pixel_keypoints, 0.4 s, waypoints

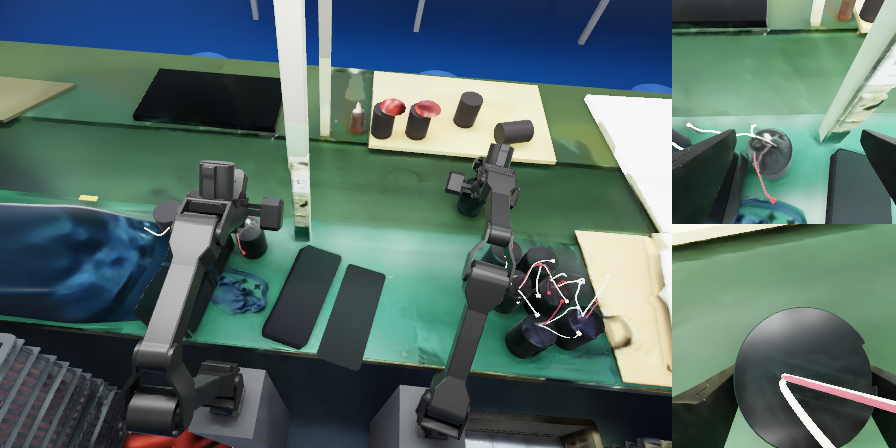R 403 -92 1117, 15 -1 99, 95 28 -14, 71. L -192 -43 830, 7 -24 97, 99 11 -5, 86. Camera 934, 2 -55 -83

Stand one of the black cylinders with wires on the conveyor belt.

R647451505627449503649459506 L392488500435474500387466500
